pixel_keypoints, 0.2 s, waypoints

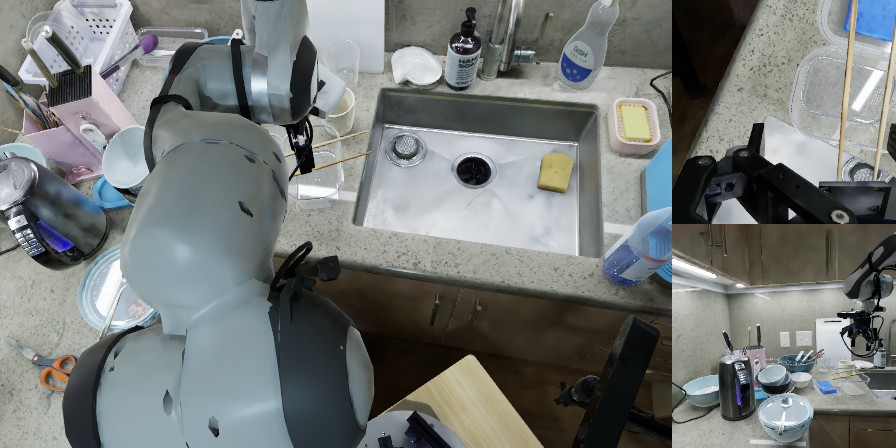R -66 -132 885, 4 46 89, -27 -85 45, 88. Camera 964, -11 -43 -89

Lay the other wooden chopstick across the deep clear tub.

done
